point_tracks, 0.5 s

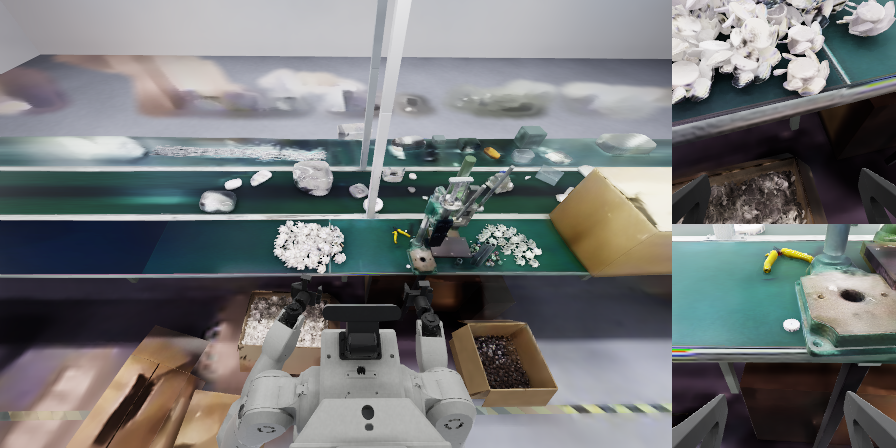R 350 276 1190, -3 -51 86, 100 -1 3, 71. L -115 283 1205, 23 -30 93, 97 19 -17, 89. Camera 1126, 1 -64 -77
0: (422.3, 306.2, 1.087)
1: (404.0, 285.6, 1.189)
2: (424.1, 285.3, 1.191)
10: (301.5, 301.2, 1.094)
11: (322.2, 289.1, 1.196)
12: (299.3, 283.5, 1.214)

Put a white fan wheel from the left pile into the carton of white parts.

0: (431.5, 297.8, 1.048)
1: (412.7, 276.6, 1.148)
2: (431.4, 276.1, 1.150)
10: (310.1, 286.7, 1.081)
11: (331.5, 278.9, 1.177)
12: (312.7, 270.7, 1.203)
